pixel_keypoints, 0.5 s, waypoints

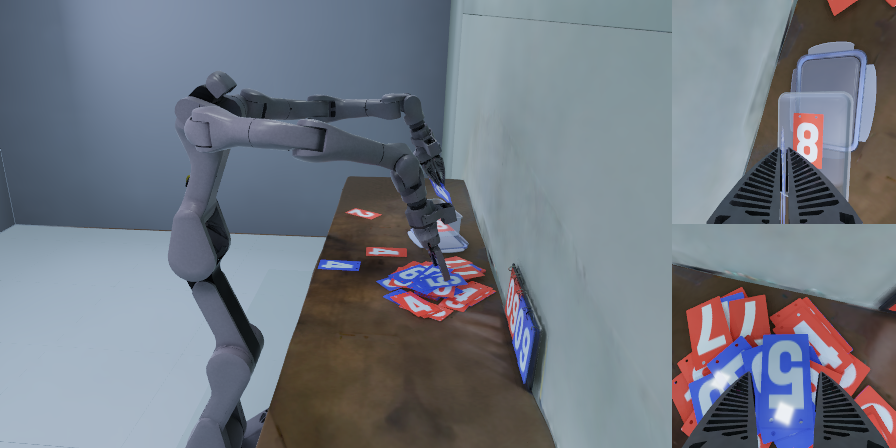R 323 140 1821, 35 82 45, 19 41 -89, 85. L 399 -156 2257, 41 82 40, -88 47 -6, 6. Camera 830, 0 -94 -34

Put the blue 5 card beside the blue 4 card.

R588532509598567504609587507 L592418508602458508605456508
